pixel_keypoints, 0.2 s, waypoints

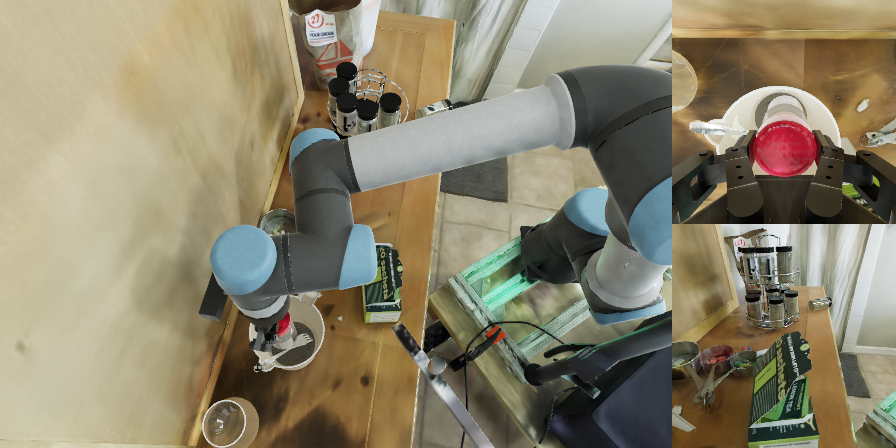R -105 168 749, 1 46 89, 19 -87 45, 48. Camera 891, 0 -46 -89

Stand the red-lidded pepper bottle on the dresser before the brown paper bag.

R421590400432640426436615404
